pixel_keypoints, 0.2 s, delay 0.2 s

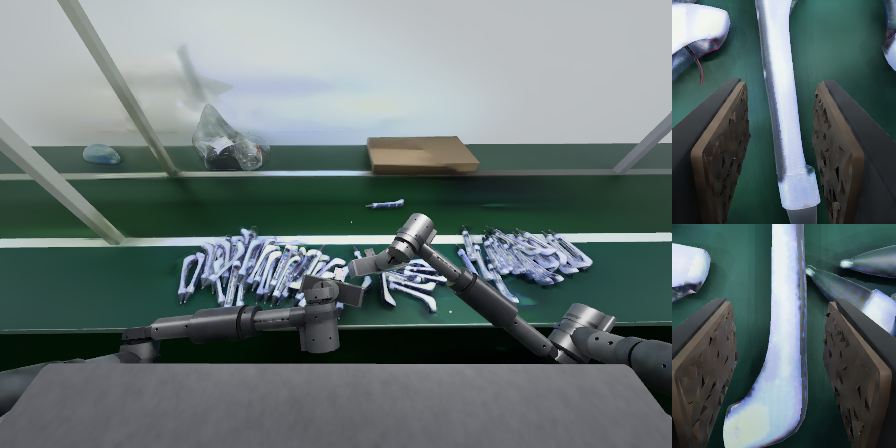R 100 152 747, -11 32 94, 97 -17 17, 32. L 10 192 686, 14 24 96, 97 19 -18, 24. Base. Camera 695, 0 -69 -73

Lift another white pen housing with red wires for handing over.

R540567523524576521536572518 L487592496504598486494590493 B500500500
